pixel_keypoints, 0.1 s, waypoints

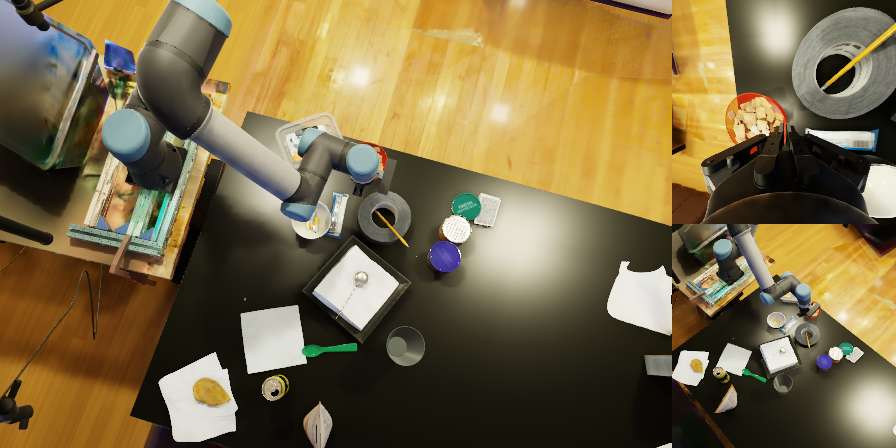R 77 -134 1392, 5 4 100, -27 96 -2, 3. Camera 1405, 0 -26 -97

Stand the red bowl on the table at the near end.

R527421494528426495526434495
